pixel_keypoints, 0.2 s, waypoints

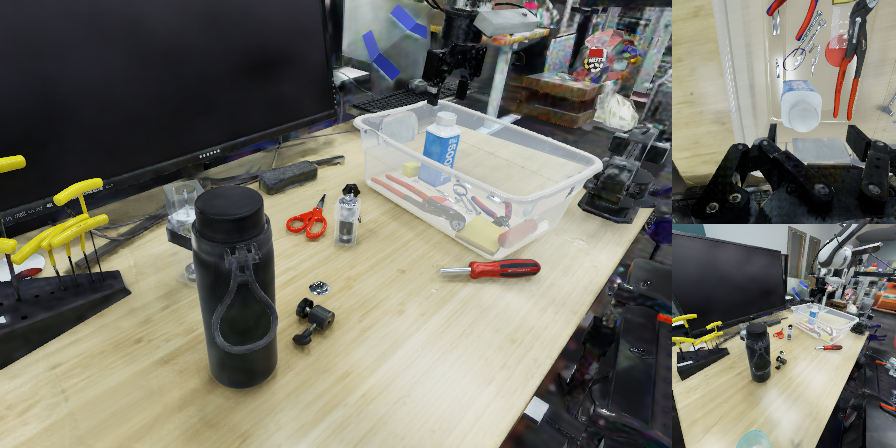R 219 -243 893, -8 83 56, -79 29 -54, 80. Camera 454, 5 -84 -55

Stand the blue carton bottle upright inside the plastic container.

R628192478634286481597298478
